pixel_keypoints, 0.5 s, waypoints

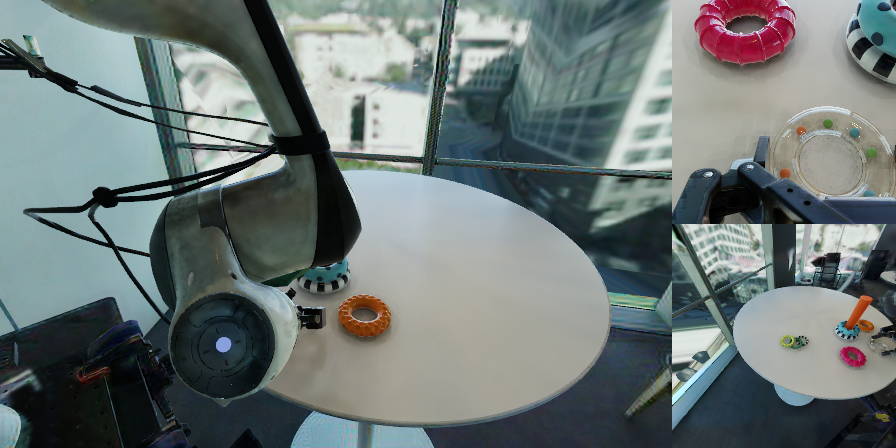R -95 152 562, -6 20 98, 100 -3 6, 88. Camera 417, 1 -88 -48

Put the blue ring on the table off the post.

R439603422431613440470587440
